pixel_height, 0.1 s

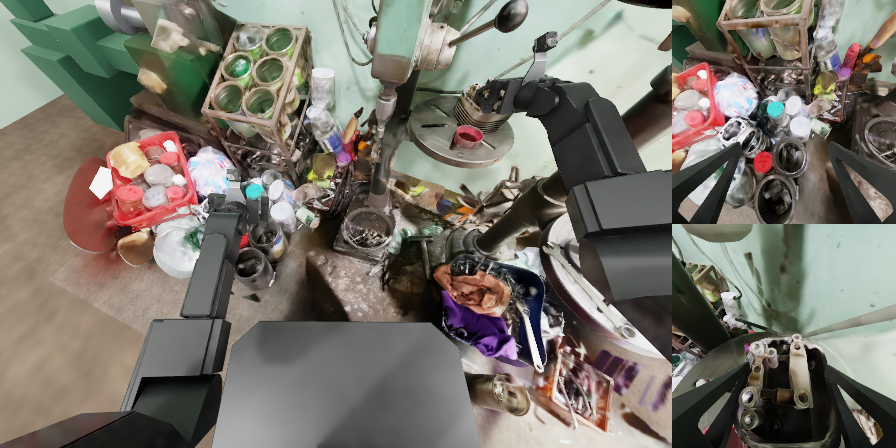R 396 322 564, -16 41 90, 98 0 18, 85. L -254 522 382, -11 56 82, 99 15 3, 99. Base. Camera 935, 0 87 50, 100 0 0

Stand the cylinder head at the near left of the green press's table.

R495092612500500500501 B500500500
